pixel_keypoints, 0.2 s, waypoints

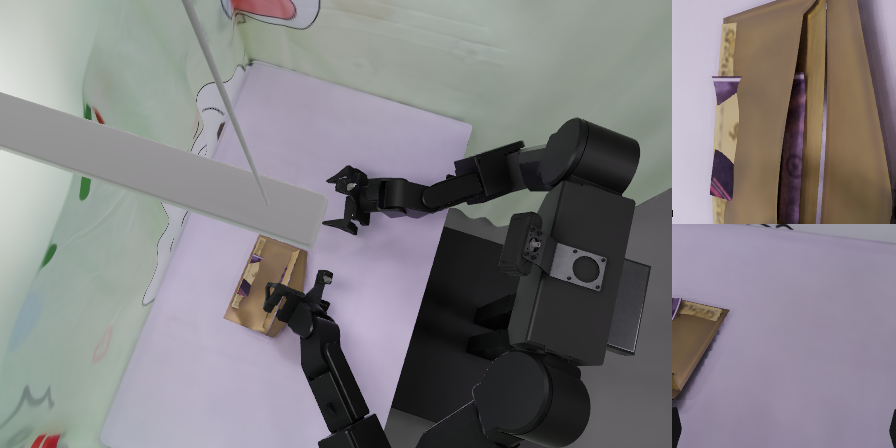R -15 -49 1278, -86 4 51, 11 -96 25, 96. L -109 158 1279, -45 -36 82, 74 36 57, 99. Camera 1334, 0 -25 -97

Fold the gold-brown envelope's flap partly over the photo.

R541463500491506499496429501 L470640493468611494426589493
